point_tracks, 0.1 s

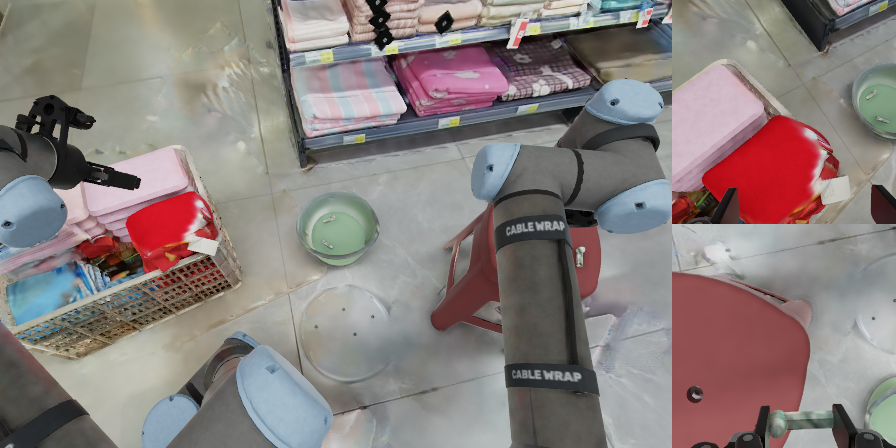R 376 -4 734, 0 49 87, -100 4 -2, 46. L -422 -88 702, 14 3 99, 96 24 -14, 87. Camera 1171, 0 -49 -87
0: (551.5, 188.1, 0.630)
1: (537.0, 221.4, 0.735)
2: (505.2, 222.9, 0.734)
10: (64.4, 166.7, 0.583)
11: (143.2, 184.7, 0.694)
12: (94.9, 172.4, 0.709)

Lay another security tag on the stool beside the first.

0: (553.4, 189.4, 0.634)
1: (529.0, 222.5, 0.739)
2: (516.9, 223.7, 0.738)
